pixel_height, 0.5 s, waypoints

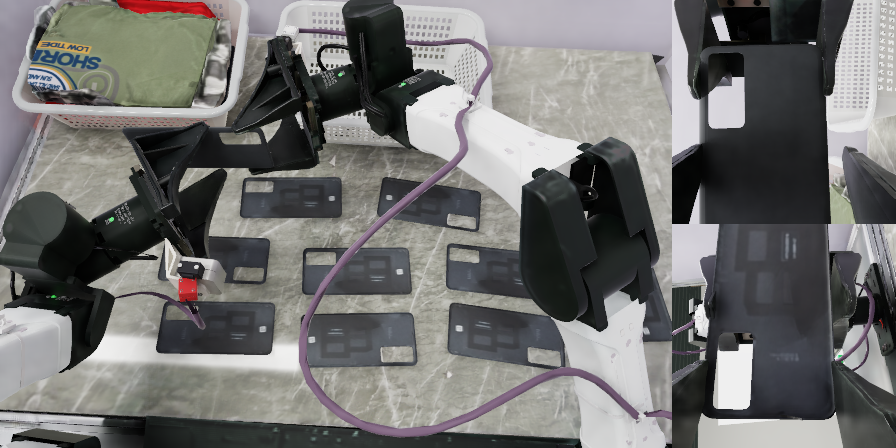R -95 472 350, -95 7 -32, 8 100 -3, 76. L -143 480 329, 85 -4 53, 7 100 -3, 86. Camera 702, 0 89 46, 100 0 0

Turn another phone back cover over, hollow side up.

R267152202528506506487 L240198219487541501501
